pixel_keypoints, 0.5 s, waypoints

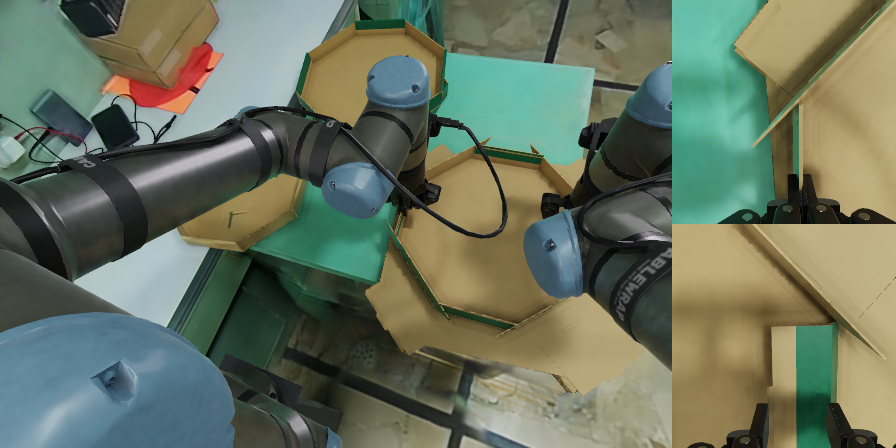R 381 19 655, 19 45 88, 93 21 -31, 41. L 125 -29 759, 18 44 88, 93 21 -30, 3. Camera 751, -18 -44 -88

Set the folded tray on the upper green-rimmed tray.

R784469494729517496776531494 L564423500572477501562475499
